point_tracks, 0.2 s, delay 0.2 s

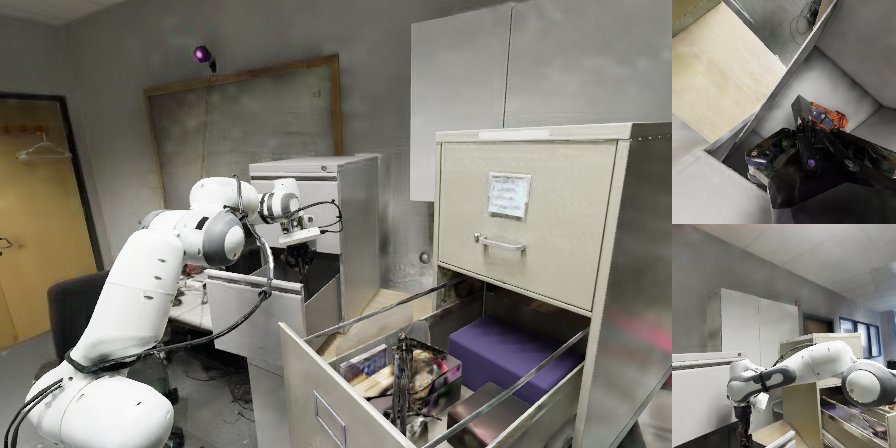R -119 179 1222, 16 95 26, -96 21 -17, 10. Camera 768, -4 -97 -25
0: (296.5, 242.3, 1.191)
1: (306.8, 272.7, 1.224)
2: (298.7, 274.7, 1.219)

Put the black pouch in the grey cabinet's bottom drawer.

0: (296.0, 262.2, 1.197)
1: (305.3, 291.3, 1.236)
2: (300.2, 293.1, 1.229)
